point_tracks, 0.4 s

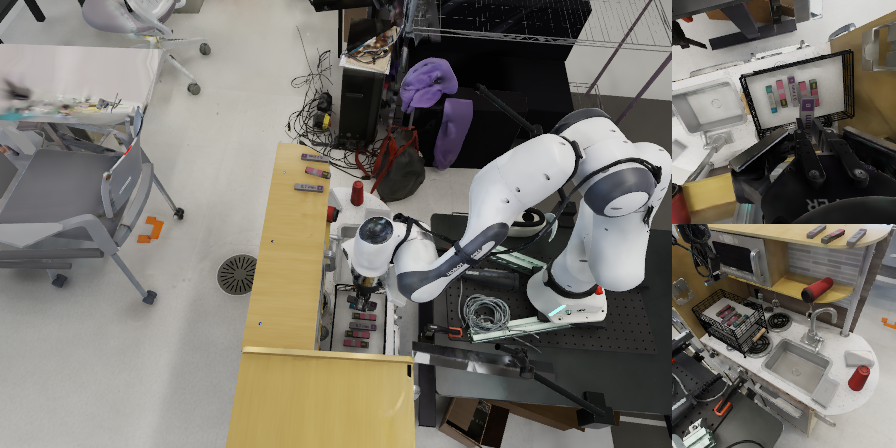R 73 205 1216, -2 57 82, -29 78 -55, 17. Camera 1469, 0 -51 -86
0: (367.2, 279.7, 1.118)
1: (365.4, 294.7, 1.227)
2: (361.8, 307.0, 1.206)

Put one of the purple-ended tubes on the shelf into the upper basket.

0: (363.4, 312.1, 1.199)
1: (361.1, 327.8, 1.300)
2: (358.9, 334.0, 1.289)
